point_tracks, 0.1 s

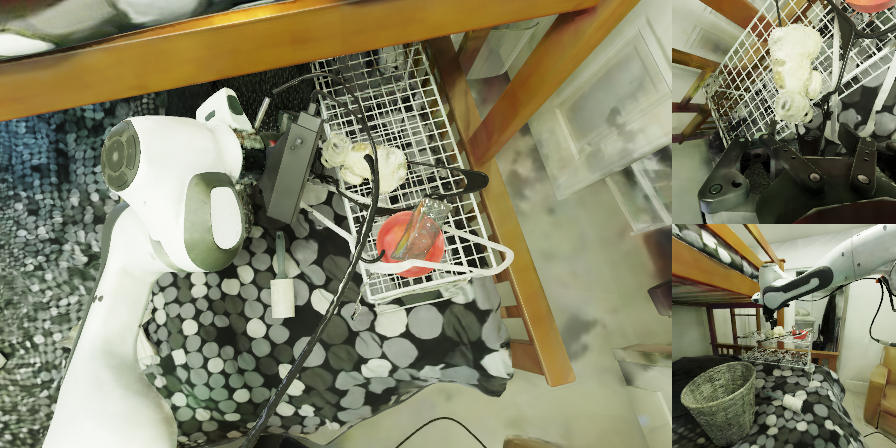R -45 -118 660, 49 -15 86, -31 89 33, 75. Camera 1070, 1 -26 -97
0: (266.3, 157.3, 0.557)
1: (318.3, 131.5, 0.644)
2: (303.0, 182.4, 0.676)

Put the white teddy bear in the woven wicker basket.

0: (265.7, 151.5, 0.558)
1: (317.9, 126.2, 0.644)
2: (303.5, 177.2, 0.676)
